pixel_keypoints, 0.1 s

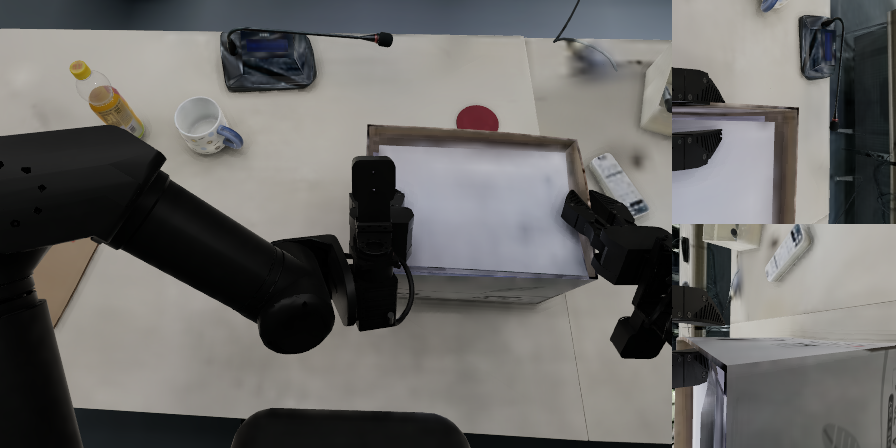R 381 -35 688, 3 -51 86, -100 0 3, 24. L 63 -47 702, 4 -40 91, 100 1 -4, 23. Camera 848, -3 -34 -94

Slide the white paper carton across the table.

R797521500771459499744459500 L553500493562453492538453494
